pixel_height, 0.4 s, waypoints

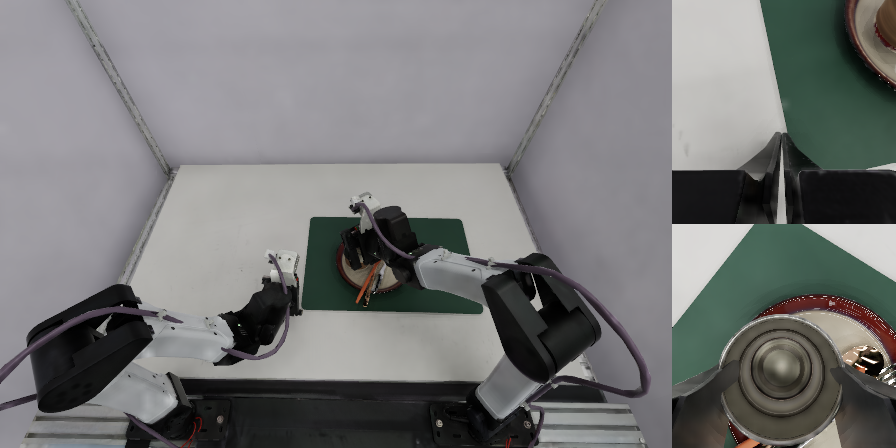R 40 708 489, -49 53 69, 83 4 55, 72. L -115 743 397, 23 39 89, 97 -6 -23, 0. Camera 796, -2 78 62, 100 2 0

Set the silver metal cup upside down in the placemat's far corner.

R359240117488512538479 L295275082492497465512
